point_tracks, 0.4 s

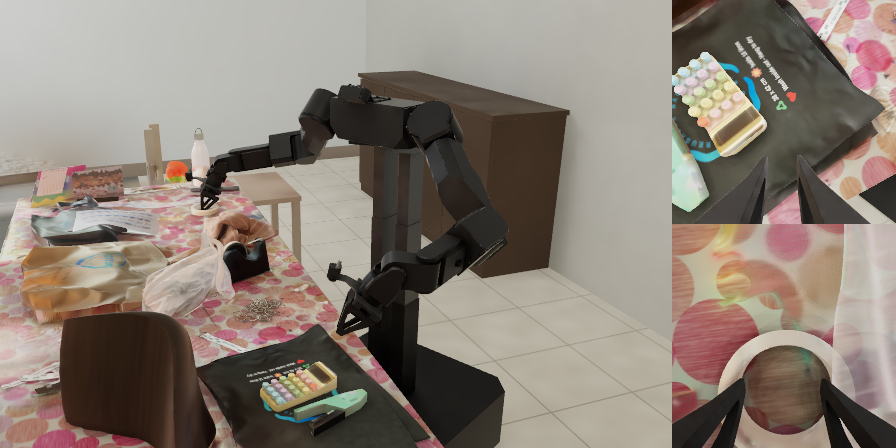R -483 -65 2385, -42 88 23, -21 -34 92, 59. L 13 212 1343, -61 72 33, 9 -35 93, 22. Base. Camera 778, 0 -94 -34
0: (216.0, 176.8, 2.357)
1: (203.9, 209.7, 2.349)
2: (203.5, 202.8, 2.421)
10: (379.4, 286.9, 1.304)
11: (343.3, 322.2, 1.363)
12: (341.7, 332.4, 1.323)
base: (0.000, 0.000, 0.000)

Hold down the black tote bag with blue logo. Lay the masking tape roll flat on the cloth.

0: (216.8, 177.9, 2.357)
1: (204.7, 210.8, 2.347)
2: (204.1, 204.0, 2.420)
10: (376.9, 281.9, 1.309)
11: (342.8, 317.3, 1.371)
12: (340.1, 325.8, 1.337)
base: (0.000, 0.000, -0.001)
